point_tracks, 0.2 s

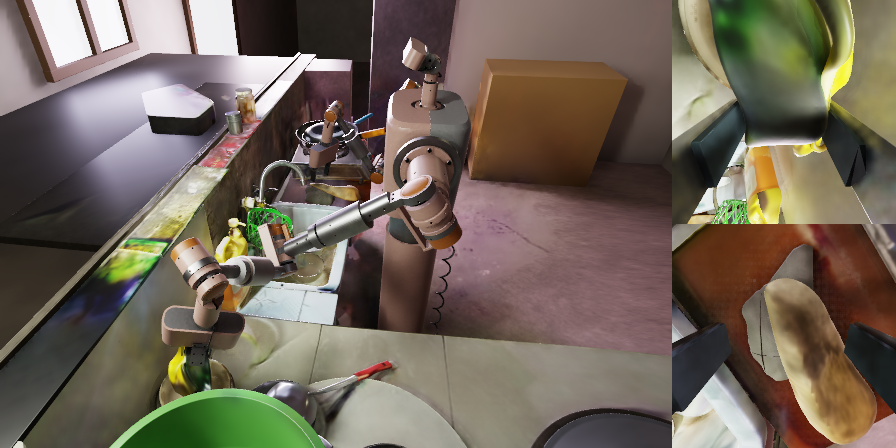R -71 -212 1776, -18 72 67, 65 -42 63, 77. L -297 271 876, -34 58 74, -94 -17 -30, 49. Camera 1059, 0 -83 -56
0: (324.1, 152.3, 1.696)
1: (312.0, 179.2, 1.746)
2: (327.2, 171.5, 1.807)
10: (202.9, 328.3, 0.787)
11: (180.7, 348.9, 0.865)
12: (214.0, 351.3, 0.886)

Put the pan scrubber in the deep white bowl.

0: (324.1, 152.3, 1.696)
1: (311.9, 179.3, 1.746)
2: (327.2, 171.4, 1.807)
10: (203.9, 327.8, 0.792)
11: (183.2, 348.5, 0.871)
12: (213.4, 350.6, 0.890)
